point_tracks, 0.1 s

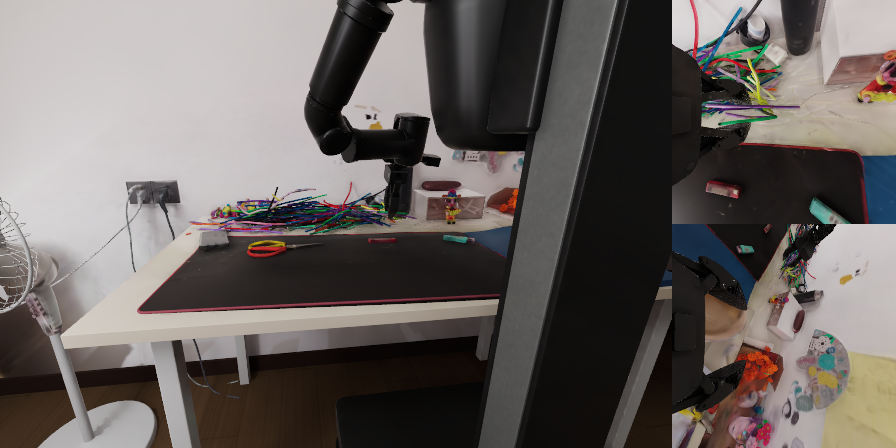R 710 -202 862, -38 36 85, 86 -18 47, 92. L 179 -34 984, -6 89 45, 6 45 -89, 32. Camera 291, 0 -96 -29
0: (626.9, 129.4, 0.760)
1: (567.4, 156.7, 0.835)
2: (585.7, 153.9, 0.888)
10: (394.4, 179.8, 0.931)
11: (390.8, 217.3, 0.961)
12: (387.3, 210.9, 1.007)

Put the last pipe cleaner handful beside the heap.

10: (394.6, 180.1, 0.930)
11: (391.7, 218.9, 0.952)
12: (386.9, 210.0, 1.015)
